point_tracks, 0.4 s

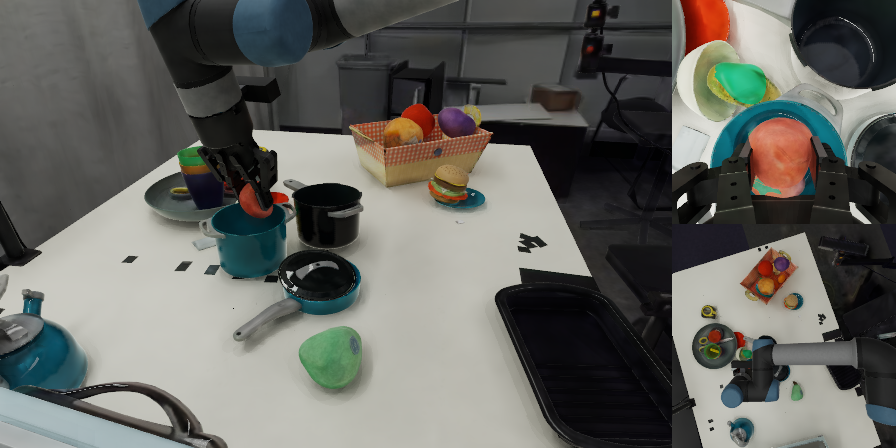R -127 -43 675, 20 74 64, 85 20 -49, 36. Camera 403, -1 -87 -49
0: (224.8, 127.0, 0.598)
1: (239.7, 193.2, 0.689)
2: (267.2, 199.2, 0.661)

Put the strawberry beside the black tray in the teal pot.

0: (227.7, 145.9, 0.611)
1: (250.2, 210.5, 0.693)
2: (260.2, 212.8, 0.683)
